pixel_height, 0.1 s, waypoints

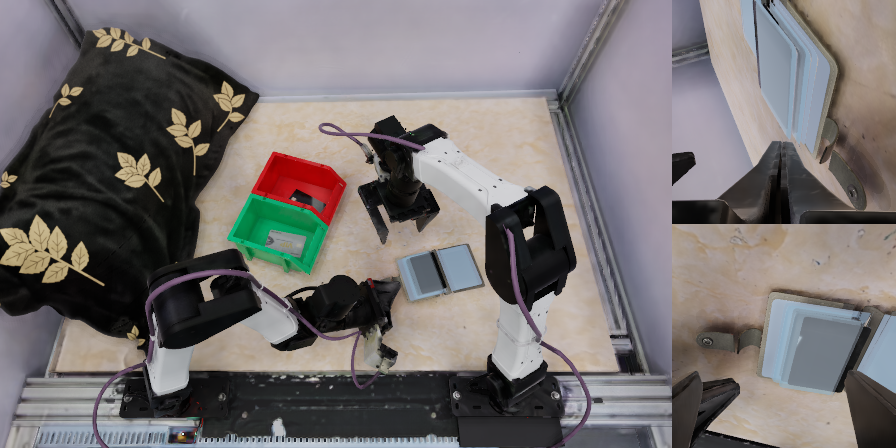R 94 848 466, -9 99 9, 93 5 37, 77. L 82 906 363, 86 42 27, -40 91 -13, 0. Camera 953, -4 87 49, 100 4 0

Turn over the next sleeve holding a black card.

R421247085488511490501 L396289047501499500500
